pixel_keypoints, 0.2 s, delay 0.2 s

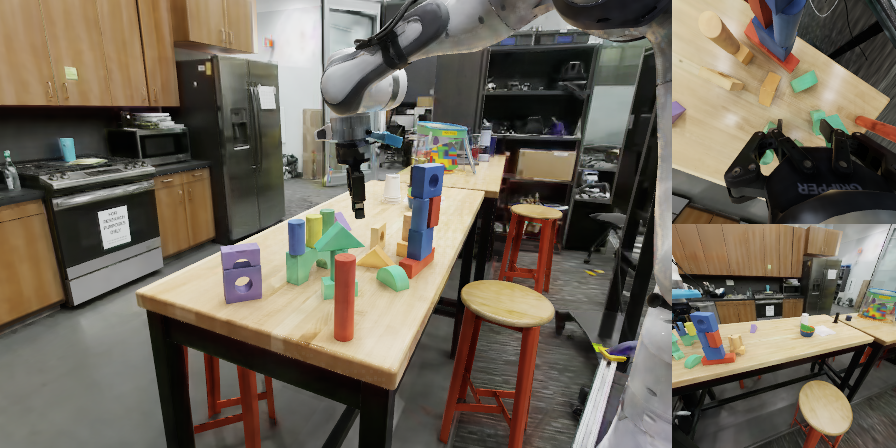R 52 -27 880, 11 96 27, 5 26 -96, 67. Camera 399, 1 -95 -30

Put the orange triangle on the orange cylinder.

R519422573532487558528500573
